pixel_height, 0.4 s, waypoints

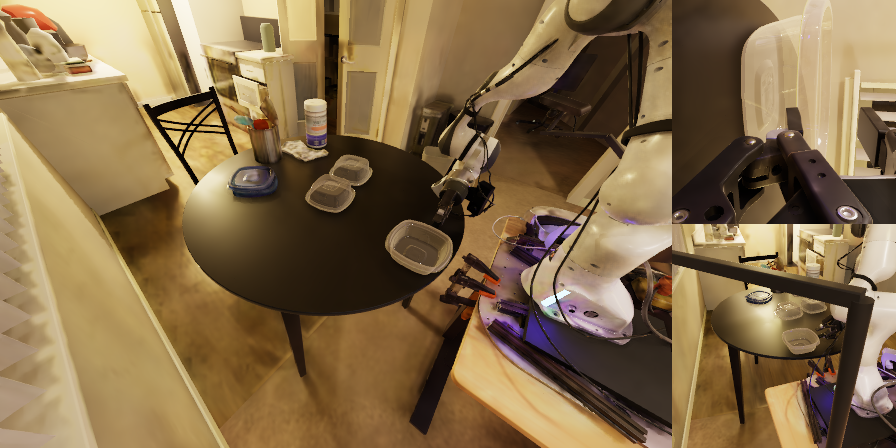R 316 485 520, -57 24 -78, -16 -97 -18, 40. Camera 555, 1 69 72, 100 -2 0

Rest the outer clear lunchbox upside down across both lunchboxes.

R433224065502504502501
